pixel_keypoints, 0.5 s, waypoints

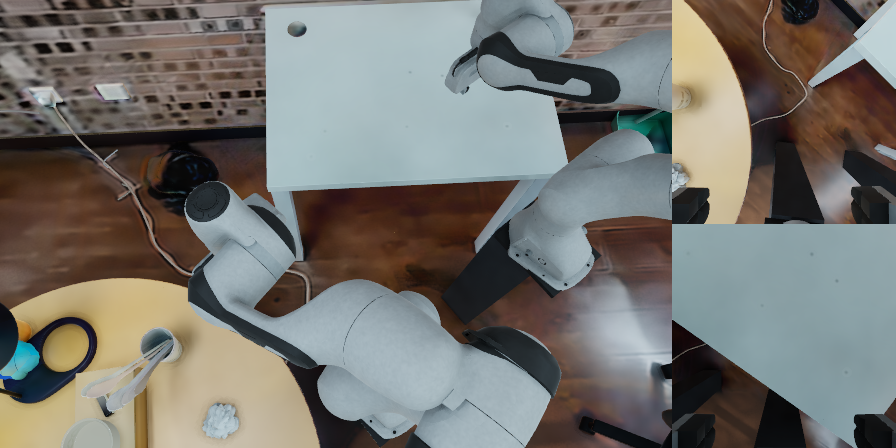R 315 -323 1173, 1 37 93, 78 -58 22, 78. L -172 68 1040, 6 36 93, 69 -69 23, 78. Camera 1293, 0 -35 -94

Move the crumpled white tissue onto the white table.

L342673491380656493353725488
